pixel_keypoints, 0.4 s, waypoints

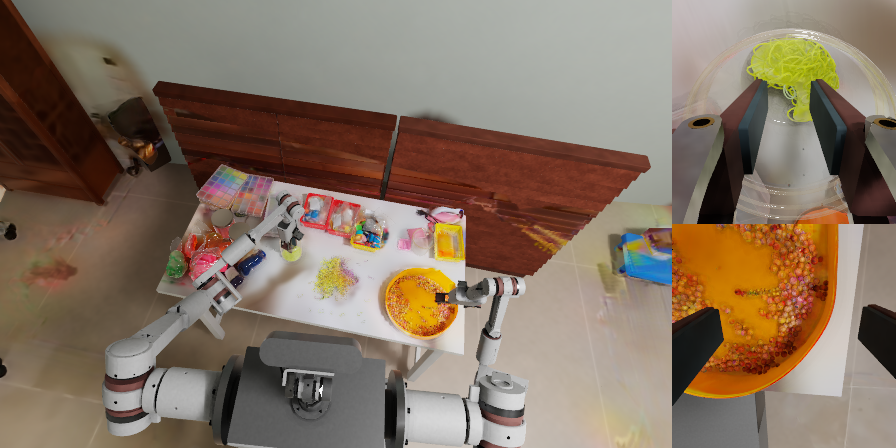R 385 264 1265, -2 33 94, 99 12 -3, 78. L -170 86 1457, -2 54 84, -43 76 -49, 27. Camera 1333, 3 -54 -84

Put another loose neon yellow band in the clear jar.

R626610500600615500629621500 L451493452450529453458510458
